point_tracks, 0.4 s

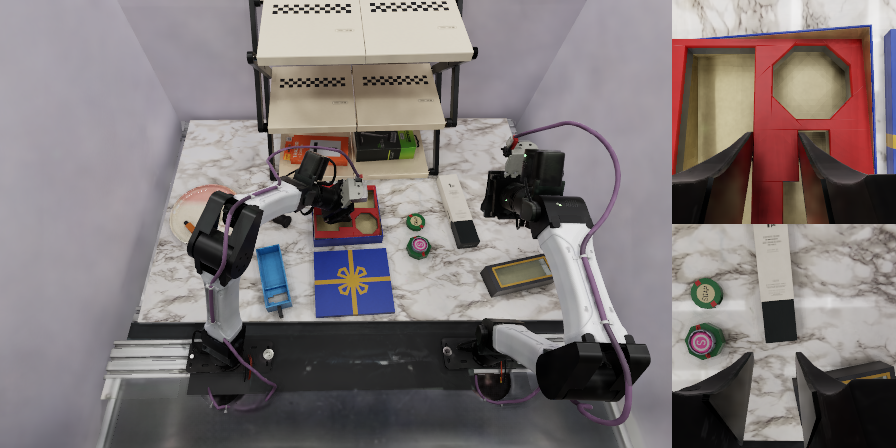R 362 -45 856, -2 -25 97, 100 -3 1, 32. L 35 -33 1033, 78 19 60, 6 92 -38, 35. Camera 929, 0 -51 -86
0: (518.5, 216.5, 0.739)
1: (481.6, 204.9, 0.855)
2: (504.1, 204.3, 0.856)
10: (313.4, 202.4, 0.961)
11: (349.2, 221.2, 1.022)
12: (347.7, 203.3, 1.043)

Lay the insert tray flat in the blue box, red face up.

0: (518.5, 216.6, 0.739)
1: (481.6, 205.0, 0.855)
2: (504.0, 204.3, 0.856)
10: (313.8, 202.9, 0.975)
11: (350.8, 219.0, 1.032)
12: (349.7, 206.3, 1.048)
